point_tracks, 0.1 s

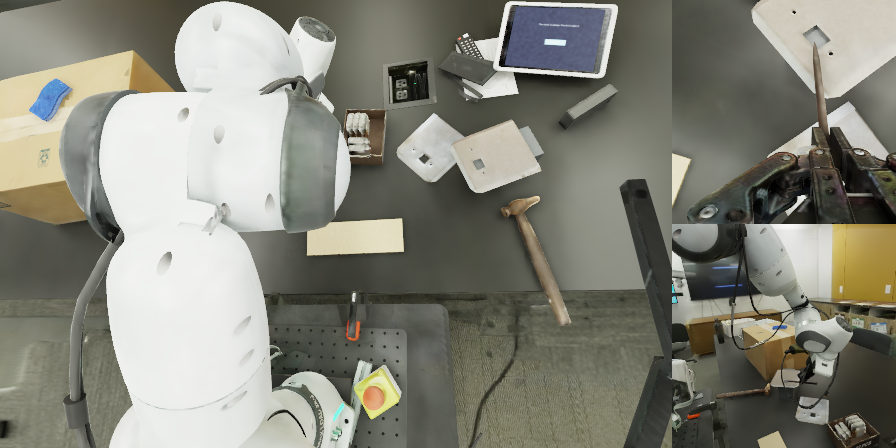R -154 -194 920, -35 41 84, -27 -91 32, 10. Camera 954, -20 -28 -94
0: (285.8, 114.8, 0.819)
1: (275.8, 151.3, 0.915)
2: (273.2, 141.3, 0.925)

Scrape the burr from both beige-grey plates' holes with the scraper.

0: (284.9, 115.0, 0.819)
1: (275.3, 149.8, 0.918)
2: (273.5, 143.1, 0.924)
